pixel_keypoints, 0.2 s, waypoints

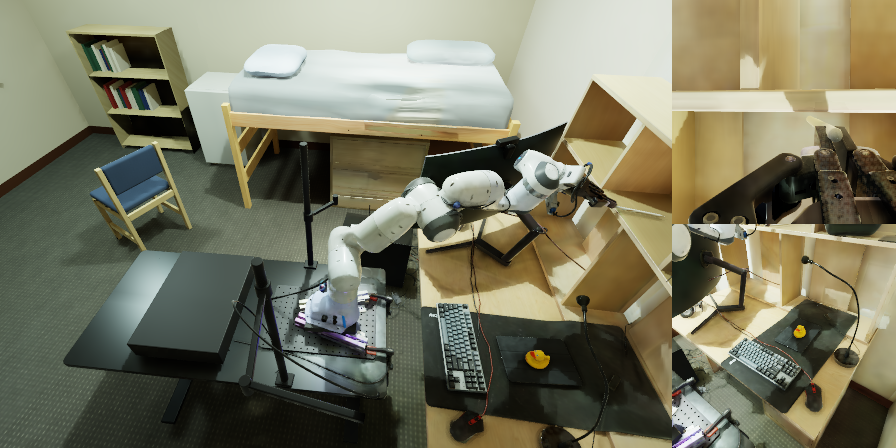R 944 -70 1143, 88 47 -2, 35 -63 69, 8. Camera 1233, 0 -74 -68

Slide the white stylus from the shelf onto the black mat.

R724441492757468494756464488
